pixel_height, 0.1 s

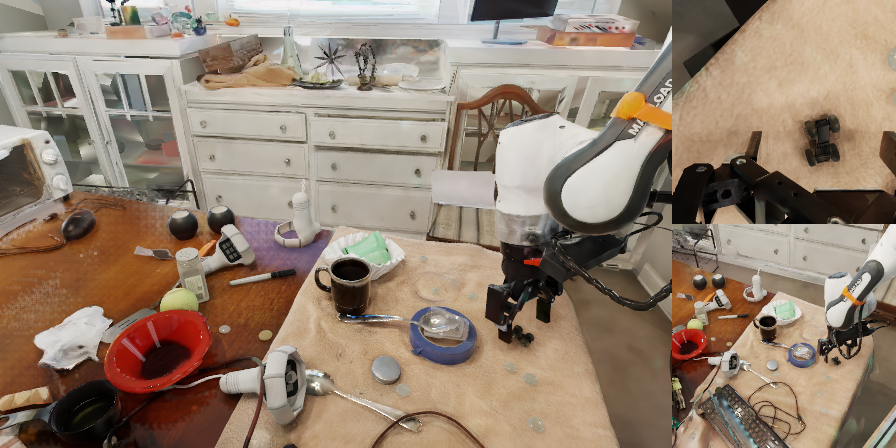R 312 489 462, 13 97 -23, -88 0 -48, 84. Camera 511, 0 52 86, 100 0 0

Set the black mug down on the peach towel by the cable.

R531315060503501501499
